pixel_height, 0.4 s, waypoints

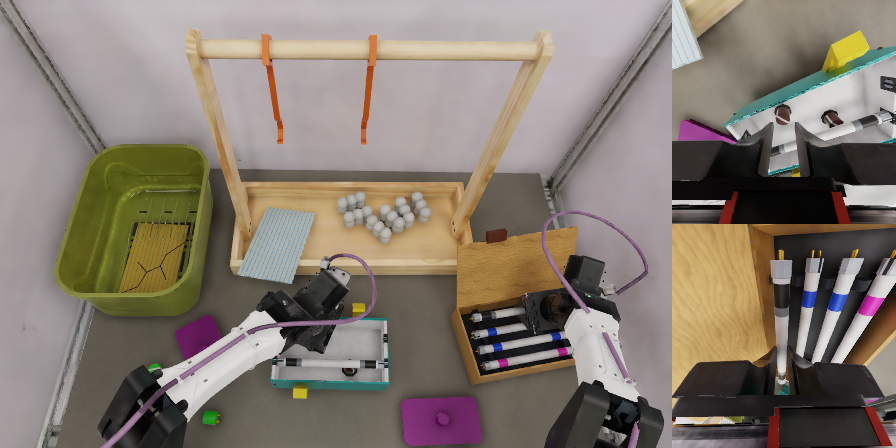R 406 965 353, 11 92 36, 16 35 -93, 15. L -39 953 293, 16 93 34, 91 0 -42, 34. Camera 1050, 1 86 50, 100 -1 0

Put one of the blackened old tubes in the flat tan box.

R523312083499499500485 L313336098500500500499
